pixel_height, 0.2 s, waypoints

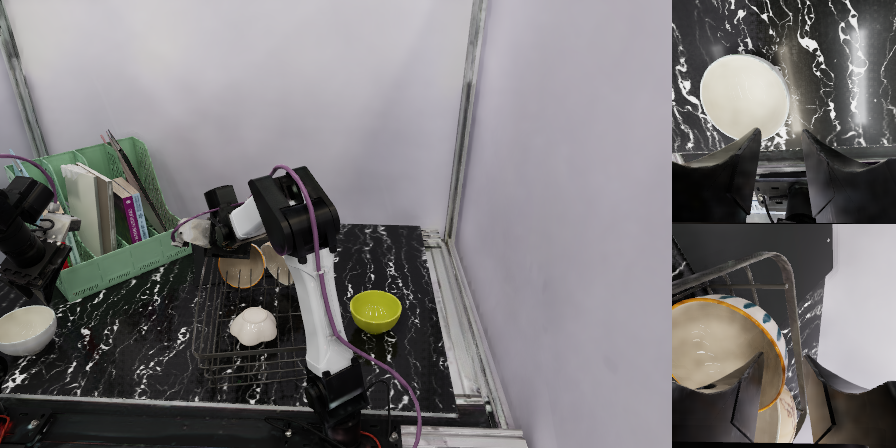R -225 605 1005, -28 57 77, 5 -80 60, 37. L -580 583 774, -5 89 44, 96 16 -21, 39. Camera 732, 0 48 88, 100 0 0

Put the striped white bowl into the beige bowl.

R241243127500500500501 L039294149500500500499
